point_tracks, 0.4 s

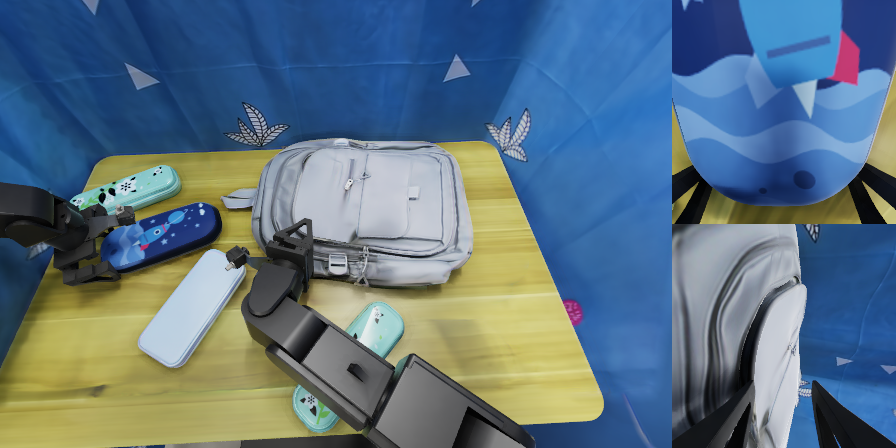R -54 16 543, 27 -67 69, 4 -71 -70, 43. L -447 63 595, 8 47 88, 41 79 -46, 99. Base. Camera 558, -1 -50 -87
0: (279.6, 286.4, 0.460)
1: (306.8, 244.2, 0.566)
2: (305.7, 220.2, 0.521)
10: (57.4, 228.1, 0.489)
11: (113.8, 281.7, 0.568)
12: (109.8, 231.6, 0.622)
base: (0.000, 0.000, 0.000)

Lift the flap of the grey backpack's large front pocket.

0: (280.5, 281.5, 0.458)
1: (307.8, 239.6, 0.563)
2: (307.2, 215.3, 0.517)
10: (57.4, 228.1, 0.489)
11: (113.7, 282.0, 0.568)
12: (109.6, 231.3, 0.622)
